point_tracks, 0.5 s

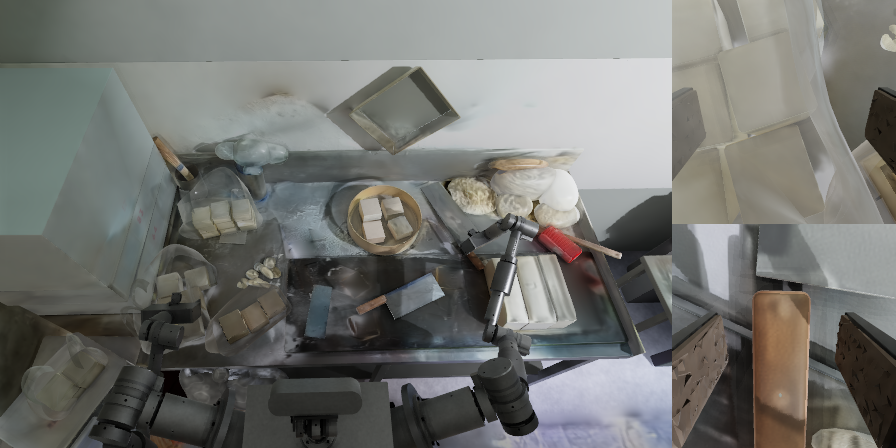R 525 96 1533, -11 36 93, 89 -38 26, 52. L -503 268 1299, -5 -2 100, 100 -3 4, 78. Camera 1400, 1 -52 -85
0: (483.4, 238.6, 1.421)
1: (461.9, 252.1, 1.523)
2: (476.4, 244.8, 1.542)
10: (172.1, 313.4, 1.179)
11: (200.4, 303.7, 1.301)
12: (170.7, 304.8, 1.297)

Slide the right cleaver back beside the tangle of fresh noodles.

0: (482.6, 239.9, 1.428)
1: (461.2, 253.2, 1.531)
2: (475.8, 246.0, 1.549)
10: (172.0, 313.4, 1.179)
11: (200.4, 303.7, 1.301)
12: (170.7, 304.8, 1.297)
